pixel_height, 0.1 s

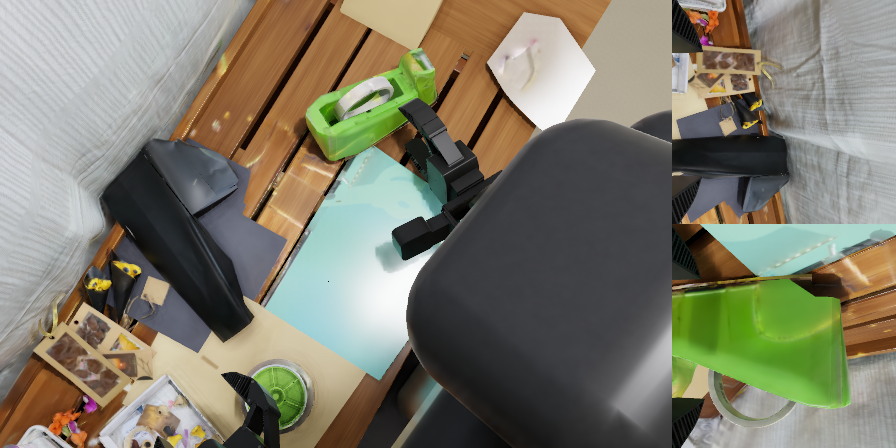R 99 1133 351, -51 37 78, -16 -93 33, 89. L -166 955 -41, -56 59 58, 72 -1 70, 94. Camera 1193, 0 99 17, 100 0 0

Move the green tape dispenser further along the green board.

R406123057499500499501
